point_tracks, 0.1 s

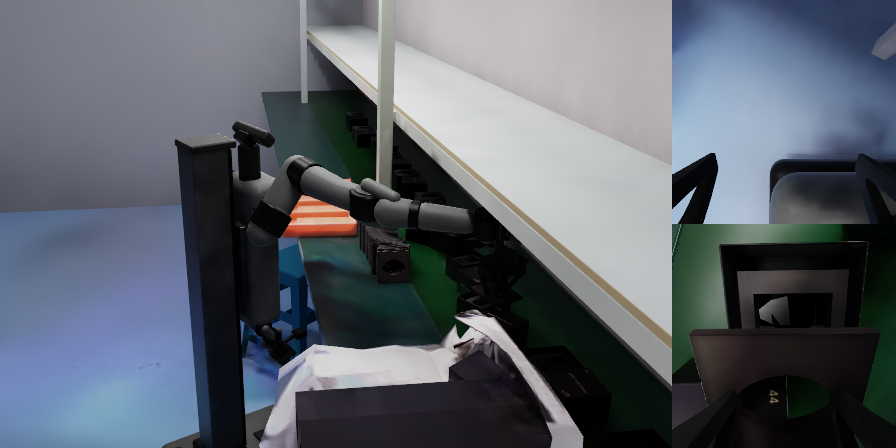R 386 162 1710, -10 88 47, 82 -20 54, 55. L -150 503 2514, 44 69 57, 55 29 -78, 89. Base. Camera 840, 0 -94 -34
0: (506.7, 248.4, 1.654)
1: (485.4, 295.3, 1.690)
2: (507.1, 287.6, 1.730)
10: (276.9, 345.9, 2.446)
11: (301.5, 373.1, 2.471)
12: (285.8, 359.4, 2.557)
base: (0.000, 0.000, 0.000)

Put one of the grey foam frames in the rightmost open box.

0: (504.2, 250.3, 1.662)
1: (482.2, 298.1, 1.693)
2: (506.6, 289.7, 1.738)
10: (277.0, 345.8, 2.446)
11: (301.5, 373.0, 2.472)
12: (285.8, 359.4, 2.557)
